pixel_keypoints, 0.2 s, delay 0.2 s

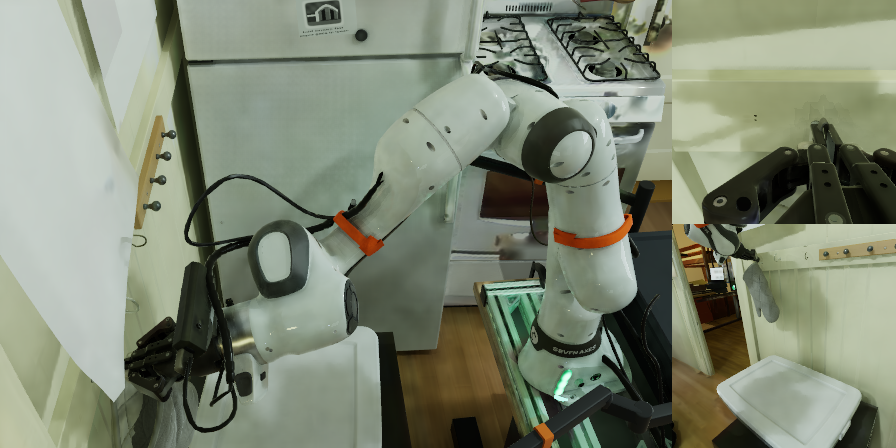R -303 204 922, -94 29 17, -6 -64 76, 7. Camera 1460, 0 -76 -65

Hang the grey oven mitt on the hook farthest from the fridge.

R356697510278740513281722507
